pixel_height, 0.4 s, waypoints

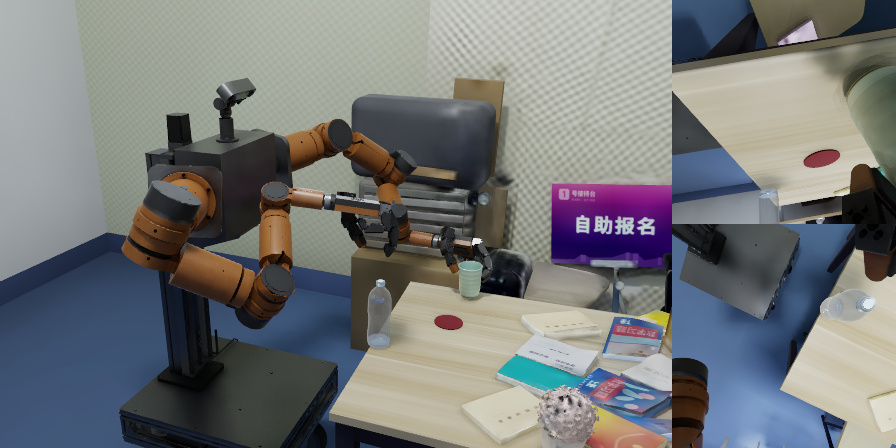R 102 629 1539, 0 100 0, -79 0 62, 60, tips -95 -71 151, -109 -132 154, -87 -153 152, -37 -91 43, -19 -109 34. L 448 857 1857, -23 57 -79, 91 41 3, 64, tips -90 66 155, -124 148 148, -95 162 147, -36 90 43, -18 109 35. Base. Head 0 49. Camera 947, 0 34 94, 100 0 0

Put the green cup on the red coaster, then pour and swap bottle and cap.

R372247318500500500499t500500500i501501500m500501500r500500499l500500500 L467267112500500500497i500500500m500499500r500500500l500500500 B500500500 E500500
